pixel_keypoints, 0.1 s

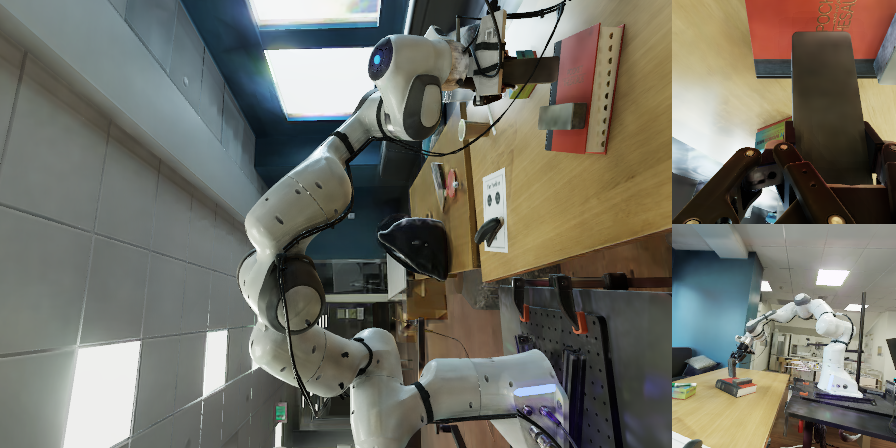R 370 -322 805, 87 -13 48, 2 97 22, 50. Camera 499, -100 1 5

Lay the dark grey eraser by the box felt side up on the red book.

R623276537674265504673288493
